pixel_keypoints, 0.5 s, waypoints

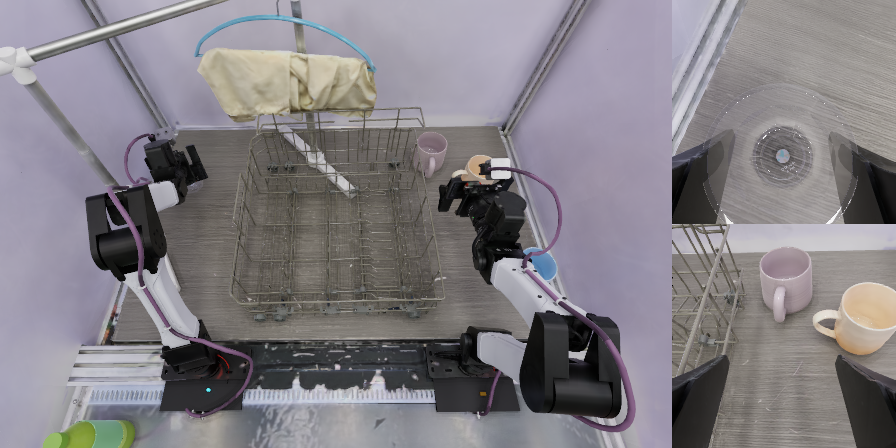R 307 -90 832, -8 -77 63, 100 -4 9, 89. L -450 -155 1010, -28 -46 84, 94 -32 14, 80. Camera 856, -1 -50 -87

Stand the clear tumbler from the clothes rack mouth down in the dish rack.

R606443450552402405588379445 L341414321367374322354397360
